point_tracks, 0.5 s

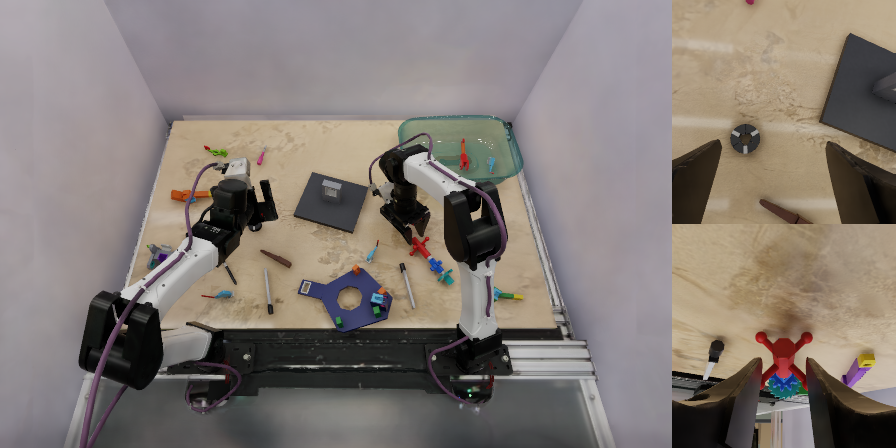R 208 32 1020, 12 63 77, 81 -51 29, 38. L -207 -49 963, 5 -47 88, 99 -11 -11, 86. Camera 954, 0 -48 -87
0: (414.7, 206.2, 0.927)
1: (405.0, 241.4, 1.011)
2: (421.1, 230.2, 1.028)
10: (242.2, 227.6, 0.857)
11: (274.8, 202.5, 0.957)
12: (234.8, 207.3, 0.968)

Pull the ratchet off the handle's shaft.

0: (414.6, 211.1, 0.941)
1: (404.9, 245.3, 1.026)
2: (420.8, 234.2, 1.042)
